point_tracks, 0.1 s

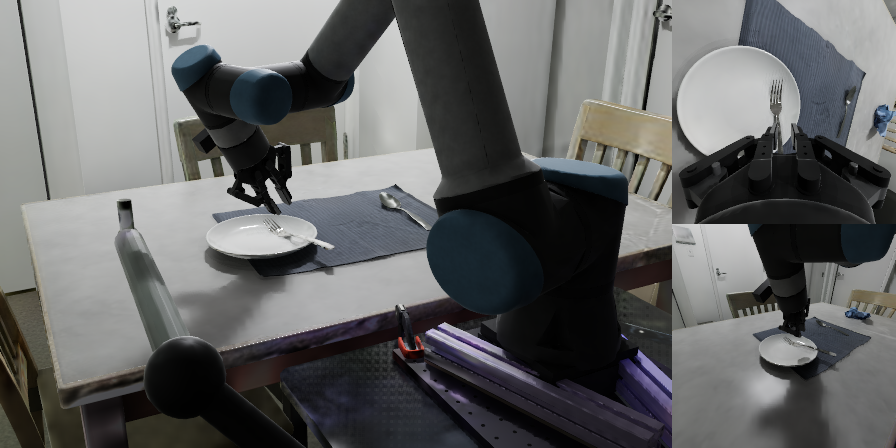R -101 -41 1249, 38 68 63, 67 -67 31, 20. Camera 504, 0 -93 -36
0: (246.4, 148.9, 1.173)
1: (269.8, 208.0, 1.242)
2: (286.0, 192.7, 1.255)

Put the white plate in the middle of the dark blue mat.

0: (200.4, 163.8, 1.127)
1: (234.1, 218.0, 1.204)
2: (249.1, 199.7, 1.214)
